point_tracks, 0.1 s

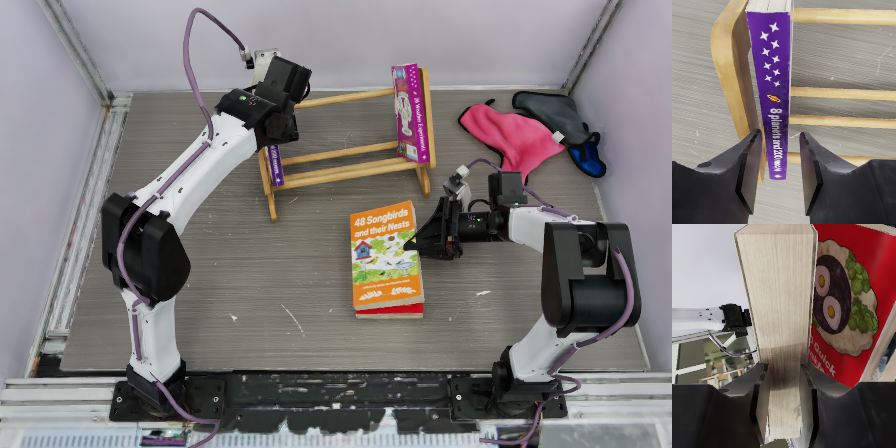R 144 42 968, -92 4 38, 36 44 82, 22. L -122 -177 975, -17 -29 94, 98 -18 12, 32. Camera 966, -2 -49 -87
0: (477.4, 244.8, 0.922)
1: (409.5, 241.8, 0.950)
2: (414.7, 250.9, 0.985)
10: (275.9, 139.4, 0.862)
11: (285.6, 129.0, 0.978)
12: (258.9, 133.3, 0.972)

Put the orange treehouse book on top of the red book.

0: (473.0, 243.2, 0.914)
1: (404.5, 243.3, 0.957)
2: (419.6, 256.3, 1.004)
10: (274.1, 148.4, 0.826)
11: (284.0, 136.4, 0.942)
12: (256.0, 141.3, 0.936)
